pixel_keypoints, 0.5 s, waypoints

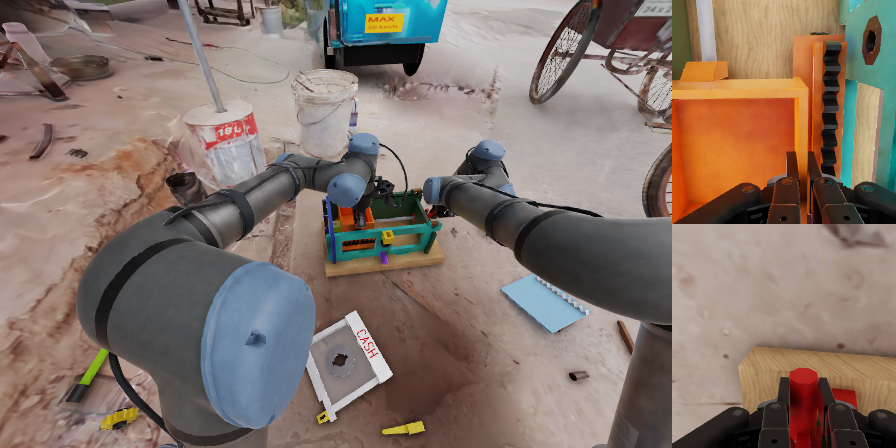R 377 -39 903, -16 53 83, 11 85 -52, 20. L 73 10 796, 2 66 75, 11 74 -66, 7. Camera 750, -3 -66 -75

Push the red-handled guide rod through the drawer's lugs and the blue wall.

R613455500595482494597488505 L523466500522507504521502496
